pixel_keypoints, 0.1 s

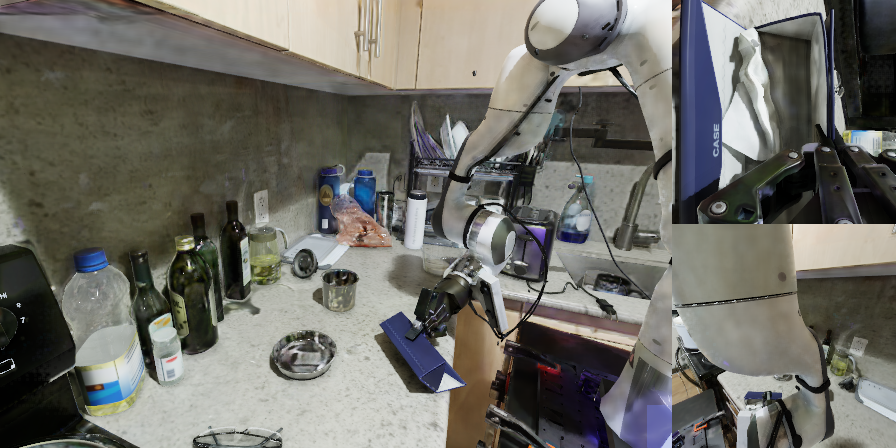R 156 227 661, -72 53 -45, -36 -84 -41, 3. Camera 485, 2 -95 -31

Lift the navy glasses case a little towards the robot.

R609608493577669489575660493
